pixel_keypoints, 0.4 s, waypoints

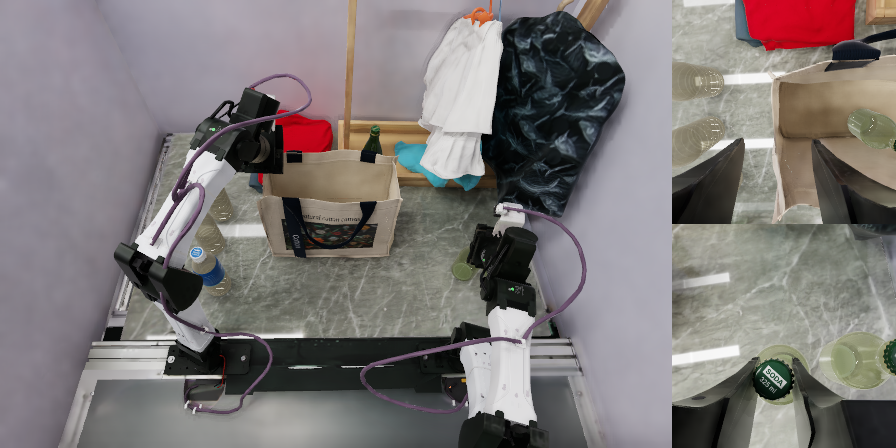R 350 50 906, 11 -48 87, 99 12 -6, 29. L -166 -134 845, -3 -16 99, 100 4 3, 56. Camera 961, 1 -51 -86

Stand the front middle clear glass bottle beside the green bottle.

R655573497627527498659533497 L419423522446422519411420519
